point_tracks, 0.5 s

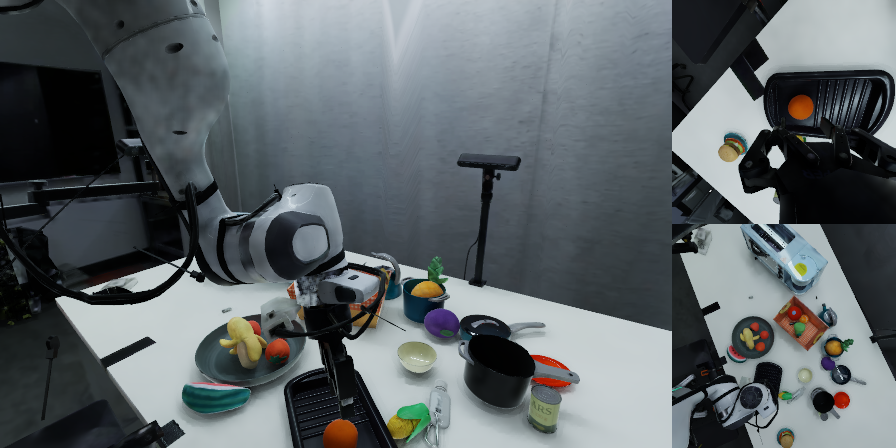R 9 283 527, 16 99 5, -24 -1 97, 66. Camera 499, -5 -96 -27
0: (329.6, 328.4, 0.521)
1: (349.4, 416.6, 0.486)
2: (335.4, 388.0, 0.569)

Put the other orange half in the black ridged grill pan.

0: (335.4, 287.9, 0.569)
1: (352.0, 365.1, 0.542)
2: (335.9, 344.0, 0.622)
